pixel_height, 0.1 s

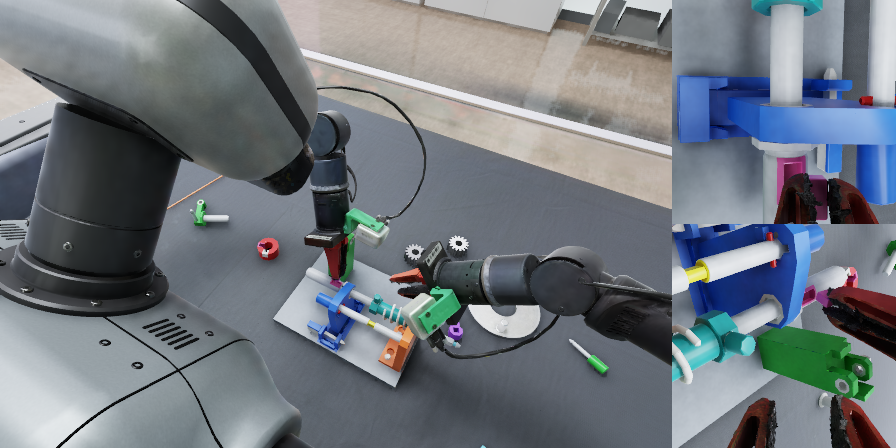R 103 509 324, -66 65 37, -48 -75 46, 17. L 2 563 383, 9 87 -48, -47 -39 -80, 6. Camera 696, 0 76 66, 100 0 0

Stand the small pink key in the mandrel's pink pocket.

R404283187500500500499 L337271133500500500494
